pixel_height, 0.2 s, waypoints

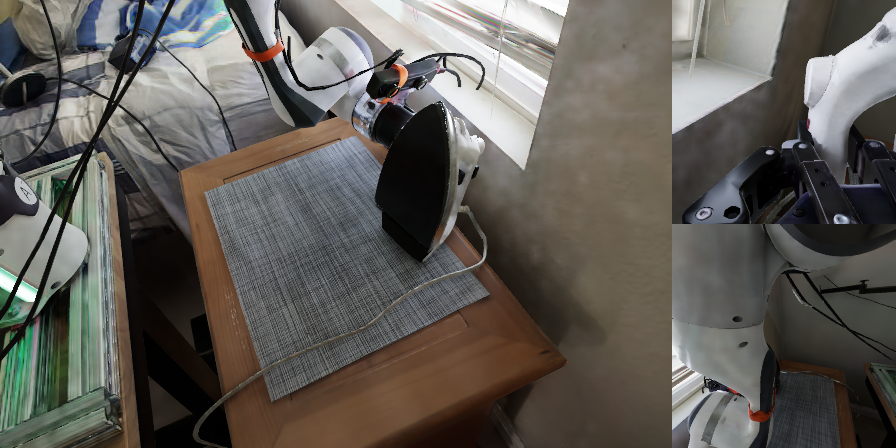R 133 442 477, 59 6 -80, -77 -24 -59, 27. Camera 538, -10 74 66, 99 13 0

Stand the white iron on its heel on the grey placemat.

R461174091496502498473
